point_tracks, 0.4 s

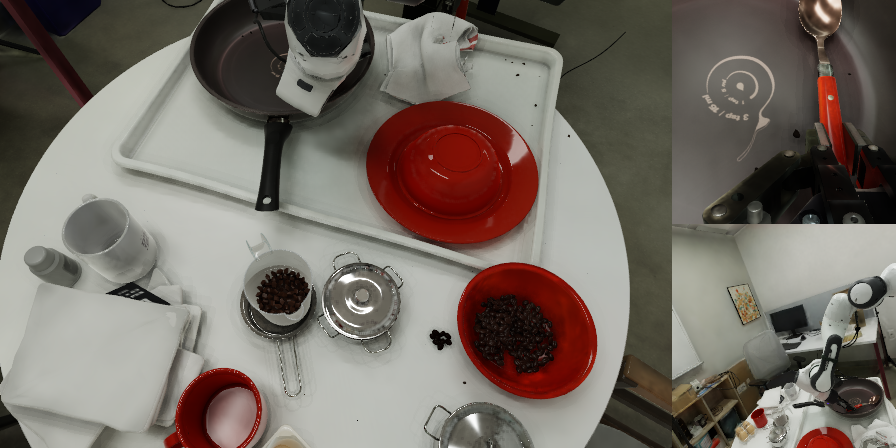R -11 -267 749, -1 -22 98, 96 -27 -5, 16. Camera 584, -1 -45 -89
0: (329.4, 55.3, 0.632)
1: (319.4, 69.5, 0.750)
2: (340.0, 63.3, 0.748)

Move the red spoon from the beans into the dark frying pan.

0: (324.8, 62.9, 0.636)
1: (308.4, 78.7, 0.754)
2: (339.0, 69.7, 0.753)
